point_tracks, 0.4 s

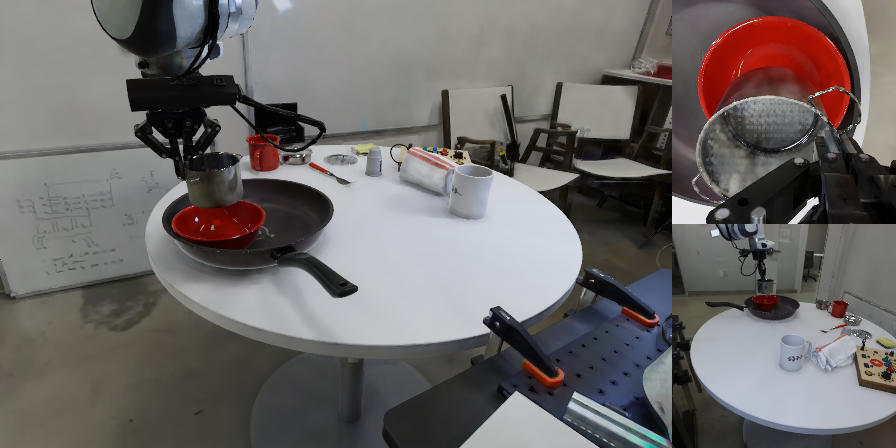R -246 -85 683, -9 81 58, -92 16 -36, 4. Camera 399, 2 -89 -46
0: (174.6, 99.2, 0.613)
1: (192.5, 170.8, 0.687)
2: (176.8, 172.5, 0.678)

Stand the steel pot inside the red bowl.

0: (179.9, 135.2, 0.640)
1: (195.2, 200.0, 0.714)
2: (182.8, 201.6, 0.707)
